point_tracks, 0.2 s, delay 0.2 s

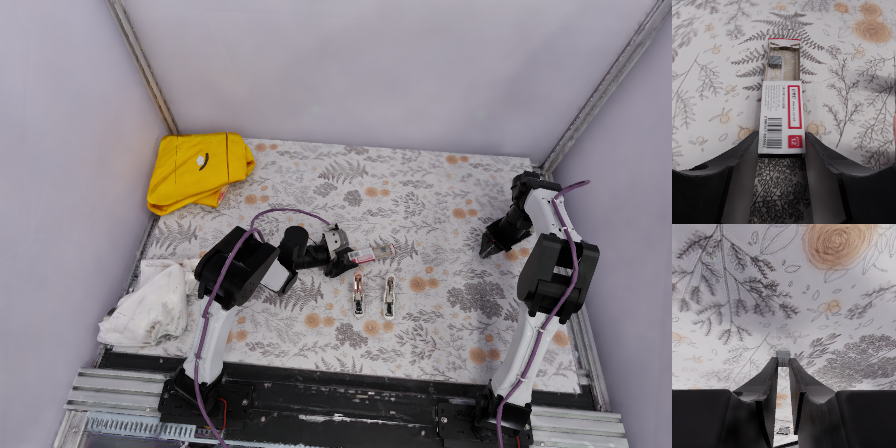R 400 75 1070, -4 52 85, 50 75 -44, 12. L 44 89 1080, 94 -10 33, 26 83 -49, 37. Camera 987, 2 -52 -86
0: (504.4, 229.0, 0.968)
1: (482.7, 247.6, 1.077)
2: (490.6, 256.8, 1.063)
10: (309.4, 263.1, 1.040)
11: (355.3, 266.6, 1.066)
12: (349.4, 248.0, 1.093)

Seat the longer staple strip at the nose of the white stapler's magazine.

0: (485.1, 242.5, 0.922)
1: (467.4, 252.5, 1.039)
2: (475.8, 260.7, 1.031)
10: (309.4, 263.0, 1.040)
11: (355.2, 266.2, 1.066)
12: (349.5, 248.4, 1.093)
